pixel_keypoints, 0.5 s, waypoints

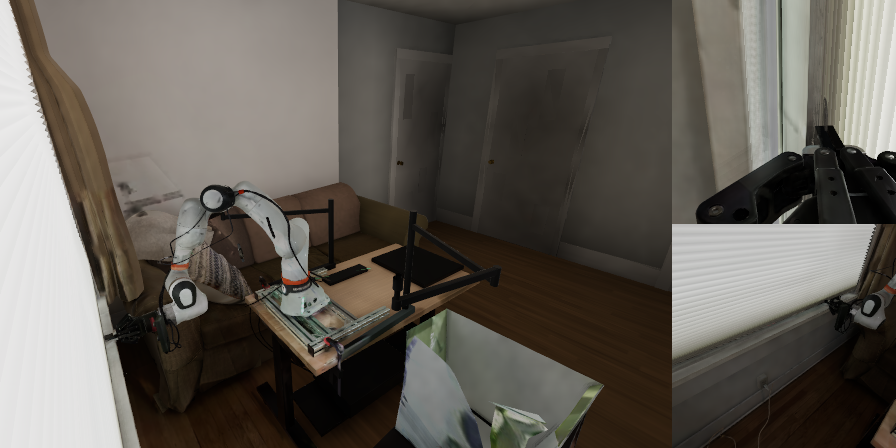R -817 408 1179, -79 24 -56, -2 -93 -36, 2. Camera 1161, 0 -94 -35

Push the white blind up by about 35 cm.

R307605468268624464268619467
